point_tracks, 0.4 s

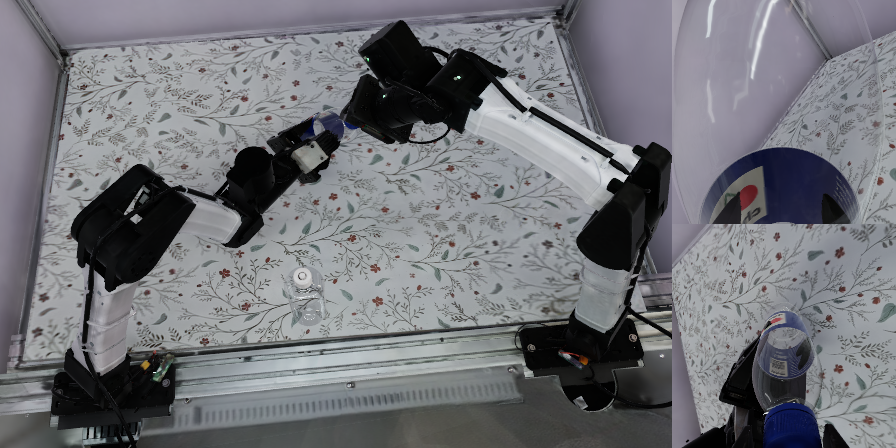R 33 -168 869, -46 -1 89, 82 37 43, 40. L -24 -172 984, 63 -70 34, 61 71 34, 50. Camera 949, -1 -42 -91
0: (398.8, 105.4, 0.762)
1: (341.1, 110.6, 0.856)
2: (371.4, 127.5, 0.882)
10: (279.0, 173.6, 0.944)
11: (334.6, 144.0, 0.996)
12: (310.7, 114.3, 0.972)

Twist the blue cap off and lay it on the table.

0: (399.0, 105.6, 0.761)
1: (347.1, 114.8, 0.860)
2: (366.7, 123.8, 0.876)
10: (278.9, 173.5, 0.944)
11: (333.1, 142.1, 0.995)
12: (311.7, 115.8, 0.974)
